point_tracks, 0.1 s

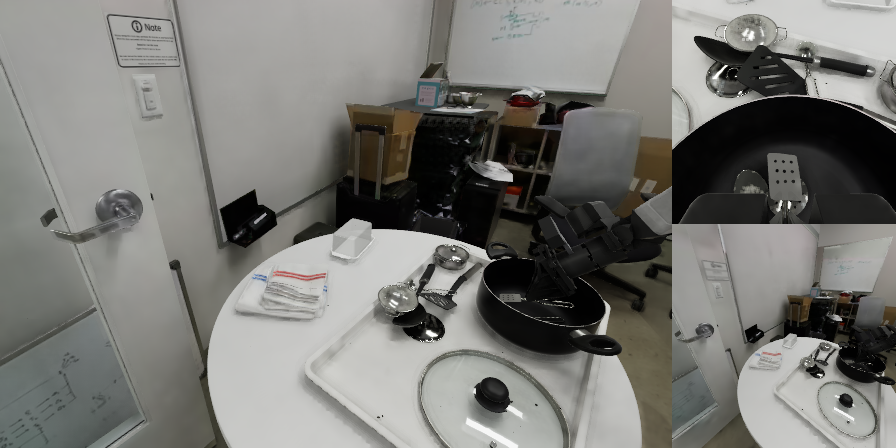R 445 166 765, -70 48 52, 33 -43 84, 4. Camera 579, 1 -89 -46
0: (589.8, 276.2, 0.703)
1: (532.6, 300.5, 0.755)
2: (531.0, 294.0, 0.775)

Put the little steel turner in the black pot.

0: (590.2, 287.8, 0.704)
1: (533.3, 311.2, 0.758)
2: (531.9, 305.7, 0.775)
